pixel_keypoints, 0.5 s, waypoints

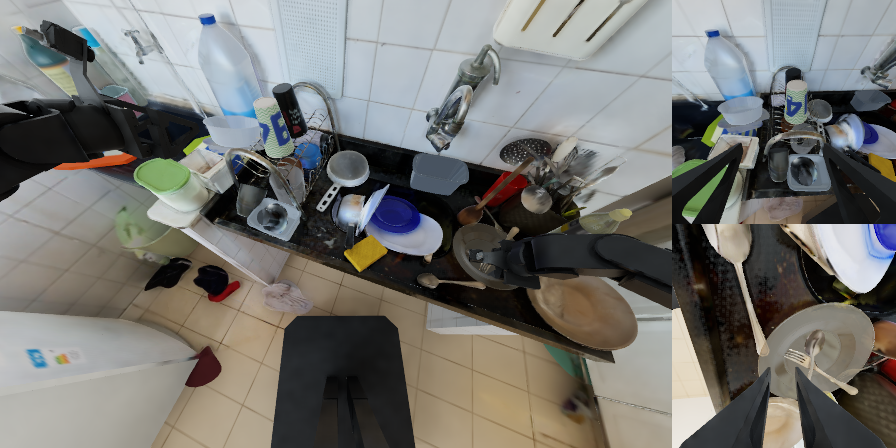R 416 120 499, 9 37 93, 20 -92 35, 28. L -297 -184 340, 35 -51 78, 92 33 -19, 91. Base. Camera 570, 0 -50 -86

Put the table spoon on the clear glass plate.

R666558460631595450627562470 L244361500362360499314339502 B500500500
